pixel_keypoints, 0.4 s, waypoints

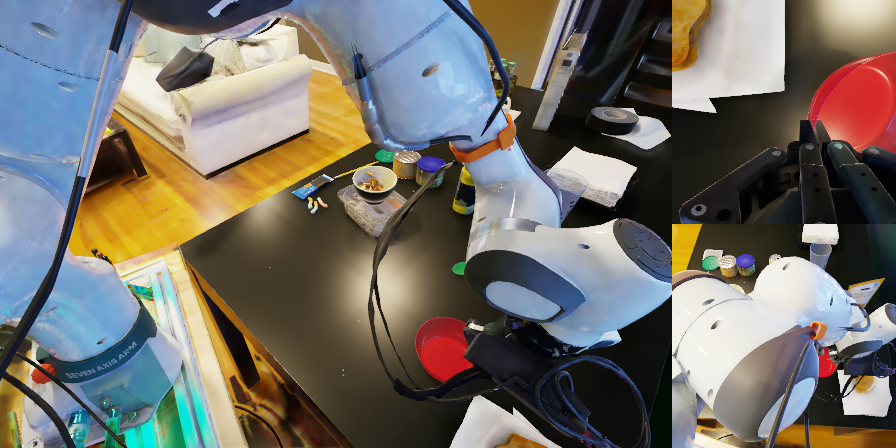R 246 242 565, -11 64 76, -76 -55 35, 3. Camera 612, -3 -76 -65

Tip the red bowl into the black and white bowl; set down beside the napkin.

R682674517649717520640706516
